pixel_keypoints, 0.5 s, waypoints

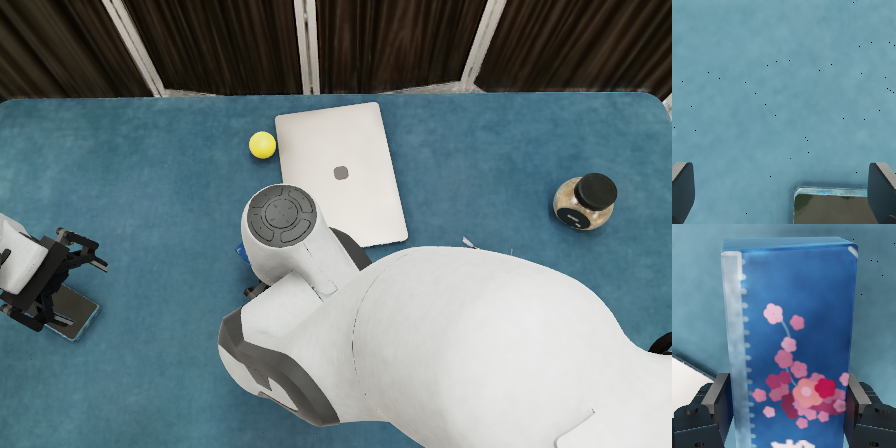R -82 86 804, -9 29 95, -71 65 -26, 49. L -390 108 782, 30 46 84, -44 84 -30, 85. Camera 866, -1 -38 -93

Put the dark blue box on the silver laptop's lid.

R492458553498488539482499555 L137560482163637497204553500
